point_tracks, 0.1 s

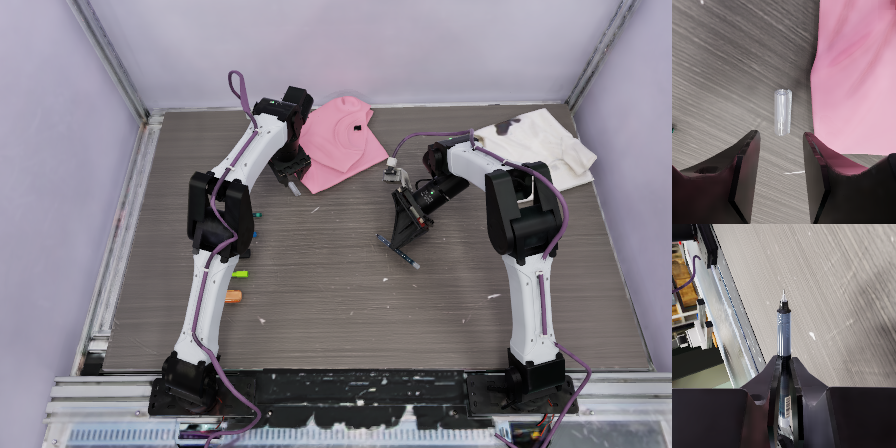R 126 39 1008, -77 58 27, 40 12 91, 9. L -107 -111 1119, -14 24 96, 84 -48 24, 33. Camera 966, -3 -49 -87
0: (441.6, 209.5, 0.975)
1: (393.1, 241.8, 0.995)
2: (396.9, 242.9, 1.021)
10: (293.5, 158.6, 1.004)
11: (300.4, 172.3, 1.126)
12: (281.1, 182.4, 1.113)

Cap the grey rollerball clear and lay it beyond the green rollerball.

0: (443.4, 205.7, 0.959)
1: (393.7, 237.6, 0.980)
2: (396.1, 238.4, 0.999)
10: (293.7, 158.7, 1.005)
11: (300.5, 172.2, 1.127)
12: (281.5, 181.9, 1.114)
